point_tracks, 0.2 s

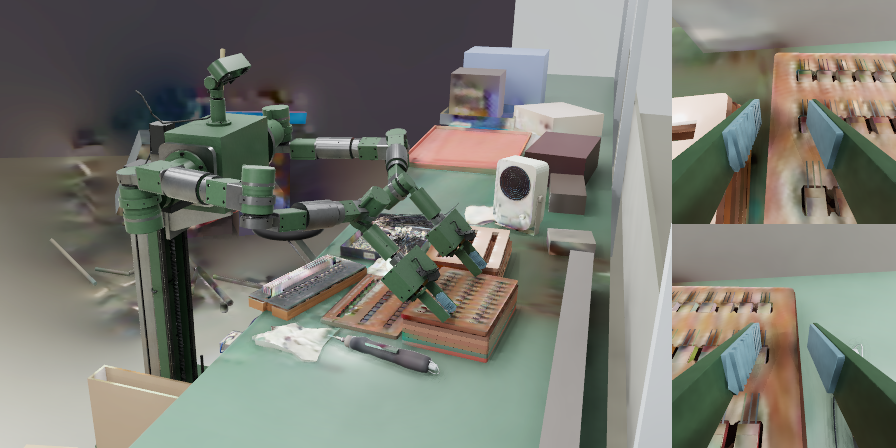R 245 192 1608, 69 72 -10, -44 31 -85, 43. L 362 109 1842, 64 77 -4, -43 32 -84, 43. Camera 832, 0 -94 -34
0: (408.5, 271.2, 1.620)
1: (450.4, 304.6, 1.635)
2: (441.7, 316.2, 1.582)
10: (447.8, 230.7, 1.846)
11: (474.9, 271.5, 1.816)
12: (481.4, 262.4, 1.869)

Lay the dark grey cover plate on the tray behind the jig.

0: (409.2, 250.9, 1.603)
1: (454.1, 281.5, 1.635)
2: (440.1, 299.5, 1.548)
10: (448.8, 212.9, 1.830)
11: (473.7, 256.8, 1.783)
12: (484.8, 242.3, 1.869)
